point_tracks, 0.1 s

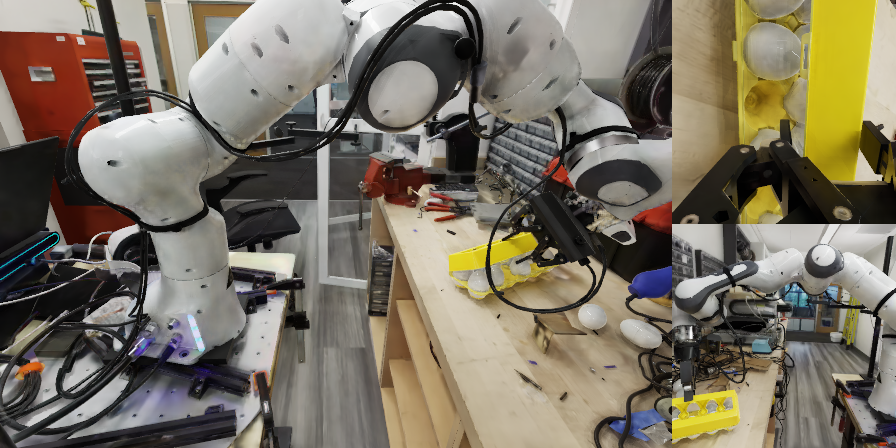R 410 58 749, -35 47 81, -36 -87 35, 54. Camera 467, 2 -90 -44
0: (561.4, 224.8, 0.652)
1: (523.0, 263.9, 0.736)
2: (505.4, 235.2, 0.762)

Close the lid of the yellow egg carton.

0: (558.2, 222.6, 0.646)
1: (530.2, 270.9, 0.712)
2: (507.6, 244.6, 0.752)
